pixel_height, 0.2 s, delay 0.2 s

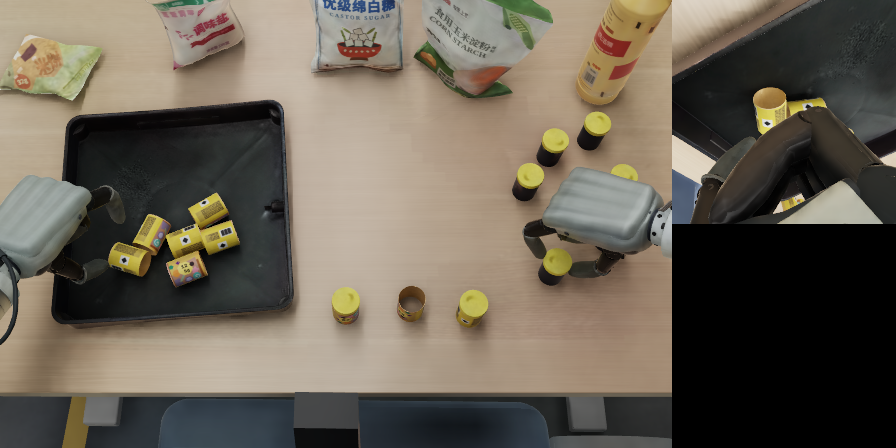R 228 821 301, -26 90 -33, -86 -7 50, 29, tips -19 95 120, -35 120 144, -32 75 86, -48 77 74, -62 75 62. L -281 792 321, 48 87 9, 31 -26 91, 45, tips 4 90 125, 20 129 145, 21 76 82, 37 80 72, 54 79 61. Camera 867, -3 92 39, 100 3 0

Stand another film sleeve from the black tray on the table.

R563255068499500500493t500500500 L109241075500500500505t500501499i500499500r500500500
